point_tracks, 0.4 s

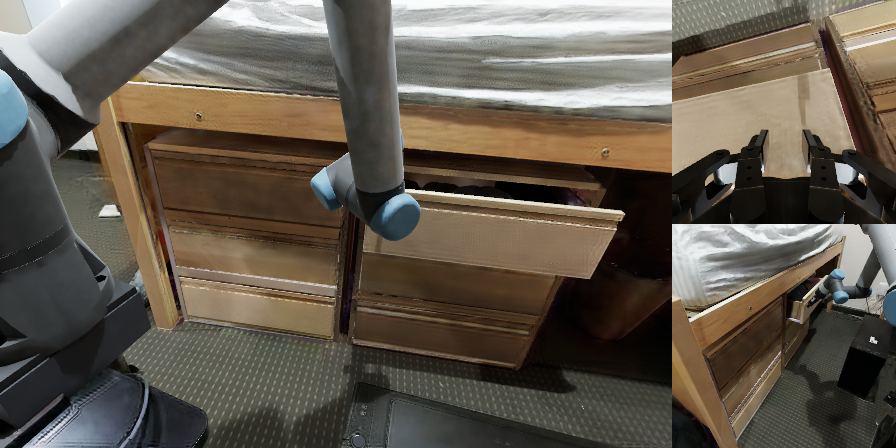R 138 -21 856, 18 49 85, -92 -23 33, 31. Camera -128, 4 -87 -49
0: (387.0, 189.1, 0.753)
1: (398.9, 218.2, 0.848)
2: (379.9, 213.9, 0.864)

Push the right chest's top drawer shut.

0: (386.3, 186.7, 0.777)
1: (398.1, 213.7, 0.873)
2: (379.6, 209.7, 0.889)
